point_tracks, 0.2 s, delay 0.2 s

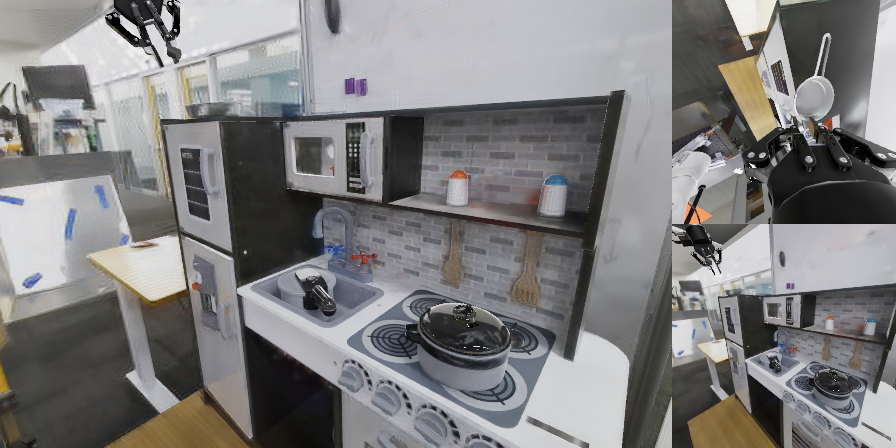R -331 -322 643, 30 86 42, 80 -47 38, 26. Camera 405, -2 -96 -27
0: (131.8, -12.6, 0.592)
1: (154.4, 61.9, 0.634)
2: (177.7, 55.5, 0.651)

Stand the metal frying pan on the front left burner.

0: (150.7, 34.4, 0.638)
1: (170.5, 101.1, 0.679)
2: (192.2, 94.0, 0.697)
